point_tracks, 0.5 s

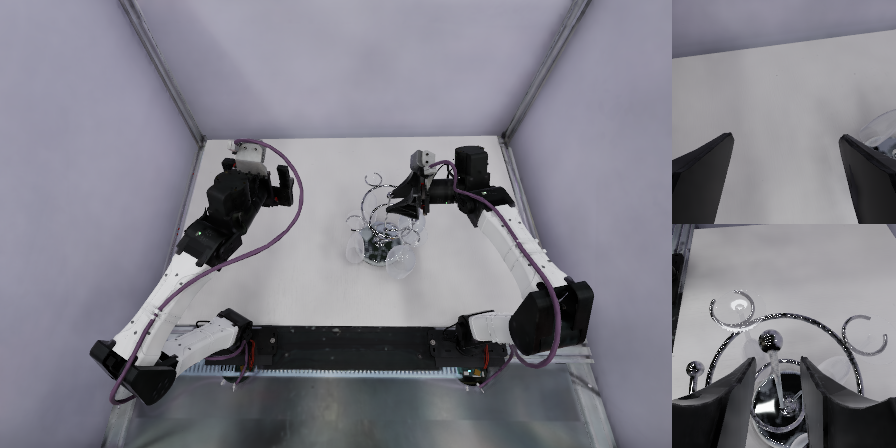R 135 -55 818, -96 0 28, 14 -87 48, 37. L -150 -109 785, 22 -71 67, 98 15 -17, 87. Camera 962, -3 -49 -87
0: (443.3, 200.2, 0.785)
1: (390.9, 211.2, 0.804)
2: (392.2, 191.7, 0.831)
10: (251.7, 212.6, 0.705)
11: (293.6, 180.1, 0.776)
12: (250.2, 174.3, 0.794)

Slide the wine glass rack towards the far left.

0: (440.5, 200.5, 0.783)
1: (388.0, 210.8, 0.805)
2: (389.7, 191.3, 0.830)
10: (251.7, 212.5, 0.705)
11: (293.6, 180.0, 0.776)
12: (250.2, 174.3, 0.794)
